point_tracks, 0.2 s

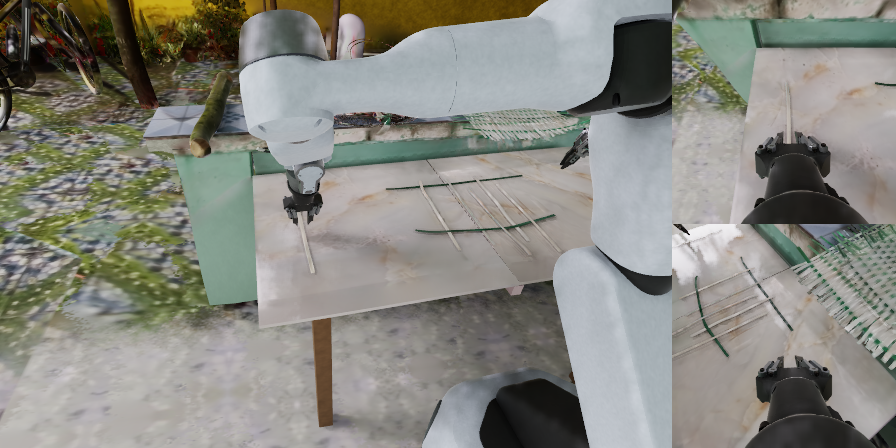R 689 -181 1188, -40 63 67, 35 -57 74, 27. L -87 -3 1016, -8 47 88, 97 -15 17, 27. Camera 655, 0 -79 -61
0: (597.1, 133.2, 1.108)
1: (564.3, 167.9, 1.170)
2: (563.1, 160.8, 1.205)
10: (303.0, 198.2, 0.910)
11: (311.5, 221.4, 1.020)
12: (293.4, 224.1, 1.012)

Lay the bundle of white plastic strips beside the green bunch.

0: (597.1, 133.2, 1.107)
1: (564.4, 168.0, 1.170)
2: (563.2, 160.8, 1.205)
10: (302.5, 201.4, 0.920)
11: (311.1, 224.0, 1.030)
12: (292.8, 226.7, 1.021)
